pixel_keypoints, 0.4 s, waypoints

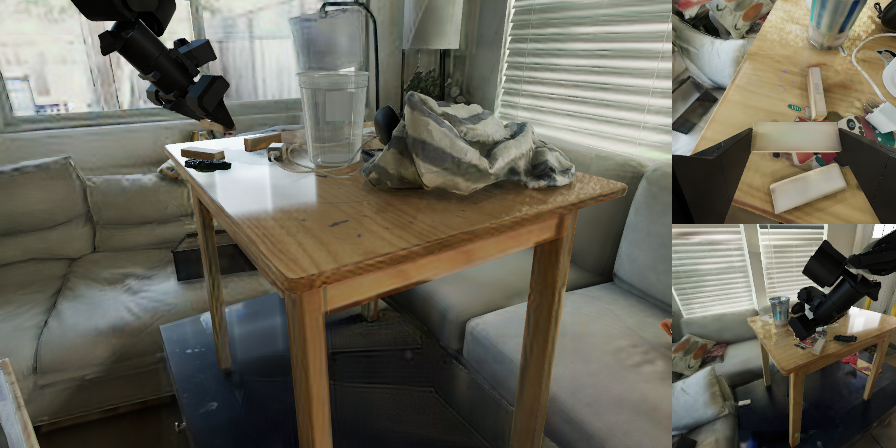R -213 -182 757, 48 49 73, 71 26 -65, 72. Camera 182, -1 -92 -39

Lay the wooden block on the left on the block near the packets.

R299280421351358417367364450
